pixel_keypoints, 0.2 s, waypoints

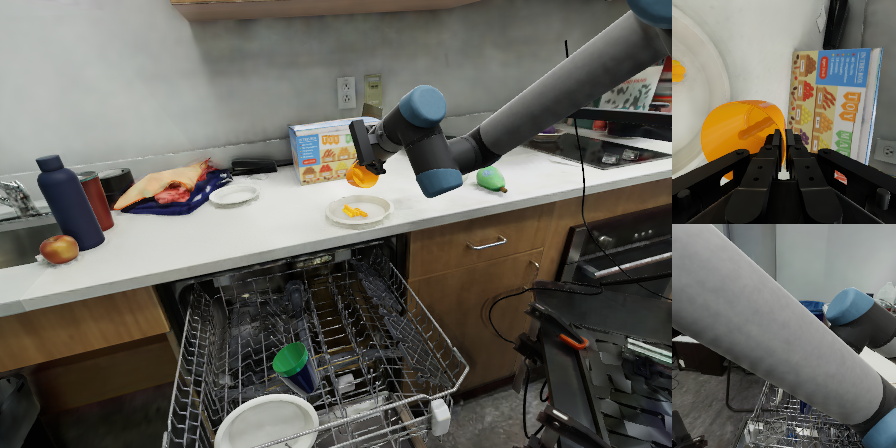R 69 -167 851, -31 15 94, -28 -96 6, 4. Camera 366, -7 -89 -45

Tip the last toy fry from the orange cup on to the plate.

R548379496528408497526400496
